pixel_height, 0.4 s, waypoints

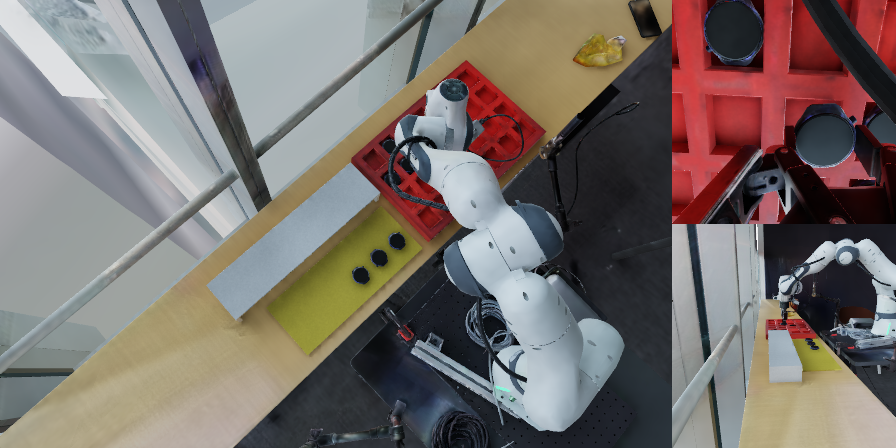R 288 1390 639, 1 100 2, -70 2 -71, 48. Camera 1466, 1 96 28, 100 -1 0

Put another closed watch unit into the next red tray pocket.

R427147062498499500459
